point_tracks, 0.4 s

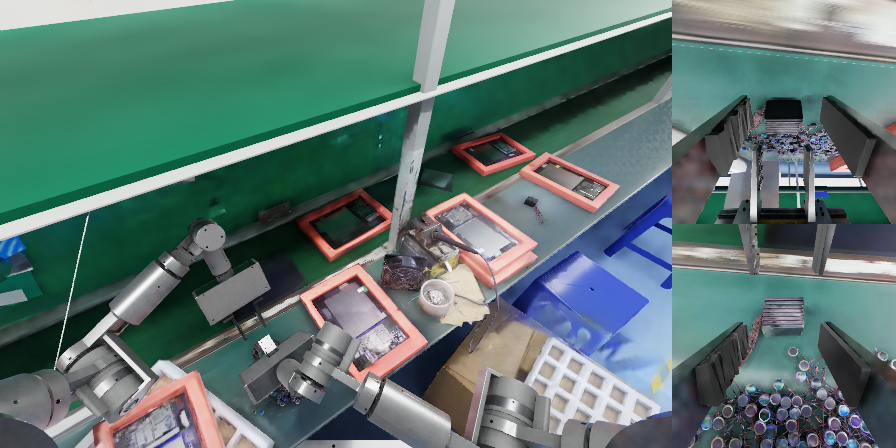R -172 318 798, -42 15 90, 78 -45 44, 50. L -219 276 844, 31 88 35, 78 -45 44, 49. Base. Camera 842, 1 -69 -72
0: (279.6, 363.0, 0.690)
1: (254.5, 360.4, 0.782)
2: (279.0, 342.8, 0.813)
10: (233.6, 291.8, 0.801)
11: (264.3, 320.9, 0.859)
12: (240.9, 336.5, 0.828)
base: (0.000, 0.000, 0.000)

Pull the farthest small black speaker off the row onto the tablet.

0: (276.9, 361.0, 0.710)
1: (252.6, 358.7, 0.802)
2: (276.6, 341.5, 0.833)
10: (236.4, 299.0, 0.809)
11: (266.6, 327.3, 0.867)
12: (243.9, 342.8, 0.837)
